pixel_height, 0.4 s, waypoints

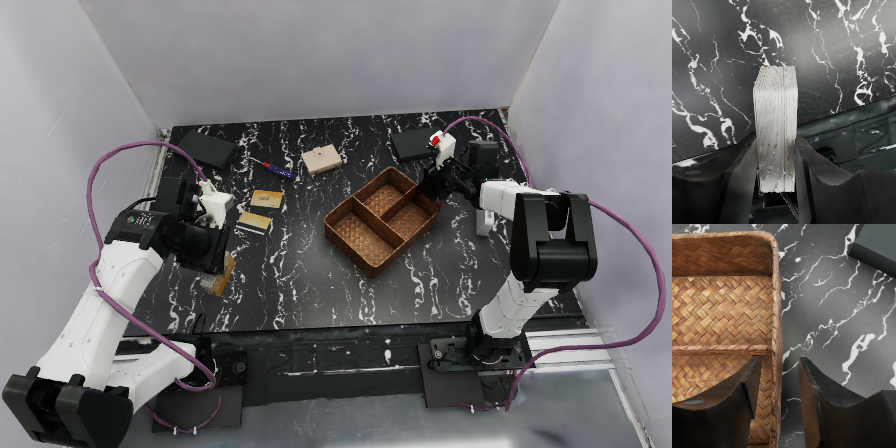R 223 771 587, -60 51 62, 73 1 69, 29. L -261 700 321, 15 93 34, 96 -6 -27, 25. Camera 868, -1 86 52, 100 1 0

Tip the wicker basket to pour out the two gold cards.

R422190071499501500484 L243257165503465494493
